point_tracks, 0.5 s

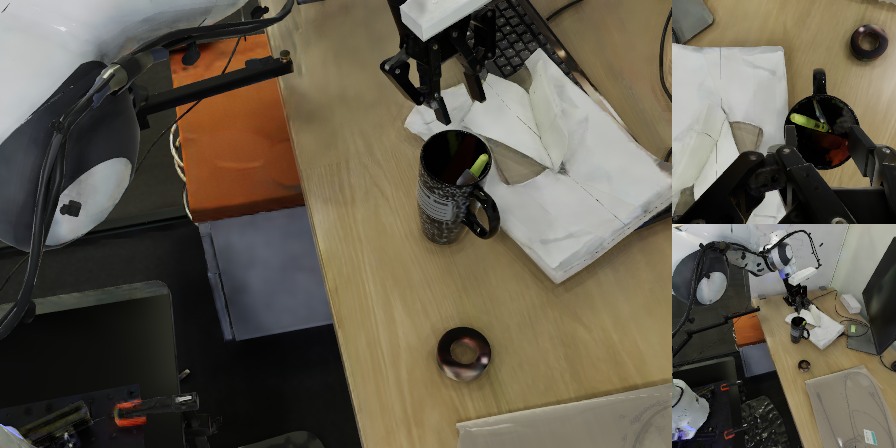R 140 -136 993, 36 73 58, -82 54 -17, 45. Camera 1011, 0 -53 -84
0: (428.1, 11.5, 0.923)
1: (482.9, 89.0, 0.998)
2: (436.7, 118.9, 0.987)

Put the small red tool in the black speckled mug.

0: (427.7, 9.4, 0.924)
1: (477.4, 90.0, 1.001)
2: (431.3, 117.8, 0.987)
